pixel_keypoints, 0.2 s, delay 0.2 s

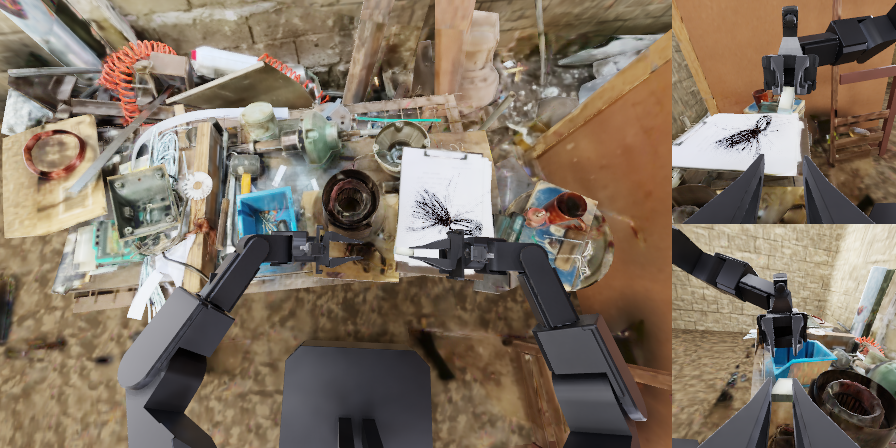R 164 60 633, -100 -5 -1, 5 -99 13, 15. L 48 57 663, 100 2 1, -2 100 -8, 30. Camera 885, 0 -25 -97

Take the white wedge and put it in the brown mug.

R660580465600560497602547496 L446563454505569481499523492
